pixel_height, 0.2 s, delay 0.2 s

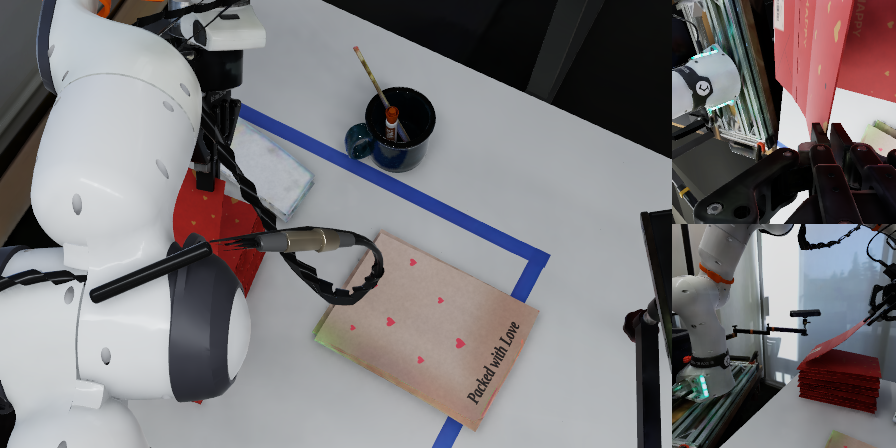R -150 957 482, -7 74 -67, 30 65 69, 10. Camera 1251, 0 91 40, 100 0 0

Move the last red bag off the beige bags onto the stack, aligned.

R230168234500496504515
